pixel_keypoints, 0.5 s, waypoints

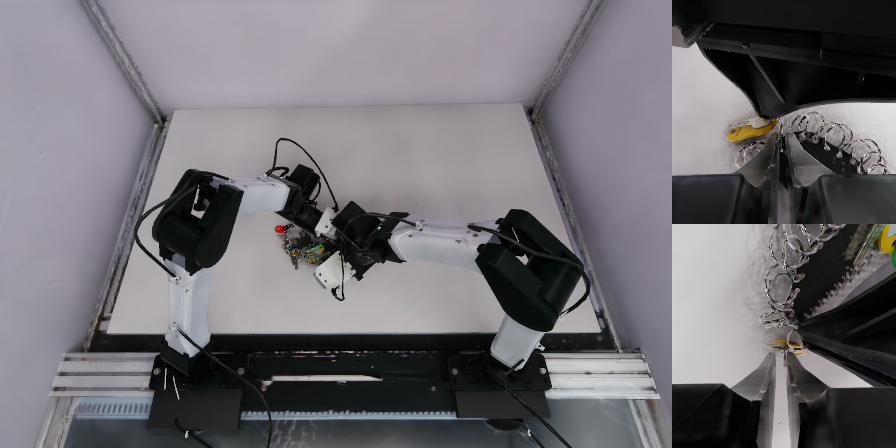R 57 63 895, -26 26 93, -64 -77 3, 3. L 30 52 902, 85 51 12, -47 84 -25, 2. Camera 853, -3 -49 -87

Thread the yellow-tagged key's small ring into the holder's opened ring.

R542522500526542501522535500 L470494500511536501513528499
